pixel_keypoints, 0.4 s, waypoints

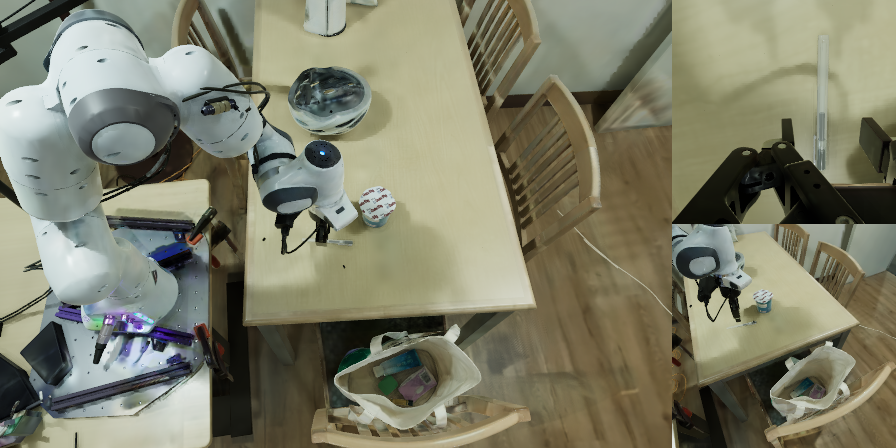R -31 21 1147, -2 45 89, 10 -89 45, 52. Camera 1111, 0 -45 -89

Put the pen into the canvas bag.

R487478518487528518491492517
